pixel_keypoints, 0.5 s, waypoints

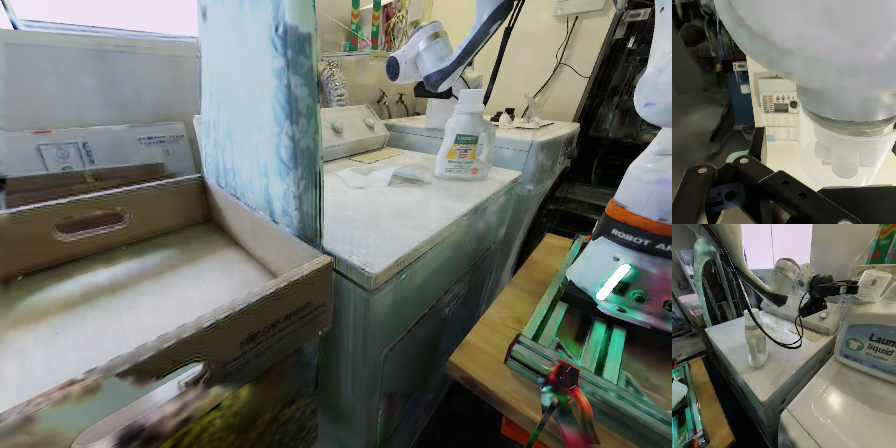R 445 -583 966, 81 -35 47, -59 -39 71, 88. Camera 247, -1 -89 -46

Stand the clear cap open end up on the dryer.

R602260513636256517609258514
